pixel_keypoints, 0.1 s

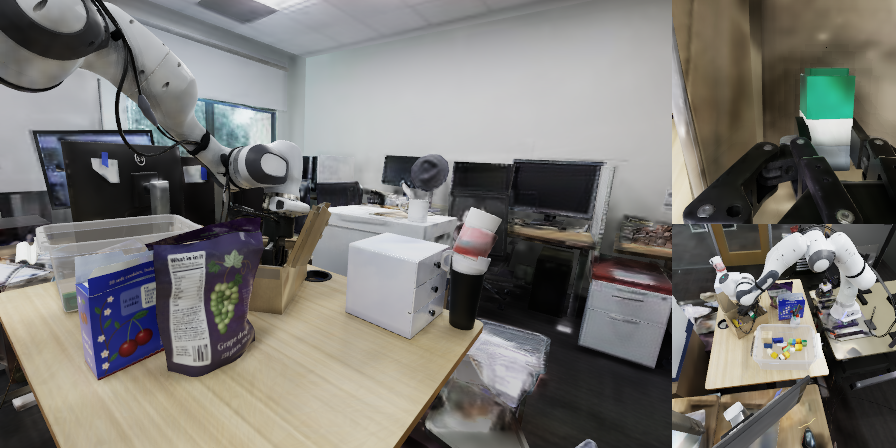R -152 146 776, -9 99 -10, 12 11 99, 33. Camera 351, 4 -98 -21

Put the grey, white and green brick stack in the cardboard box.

R442513499430589473443585523
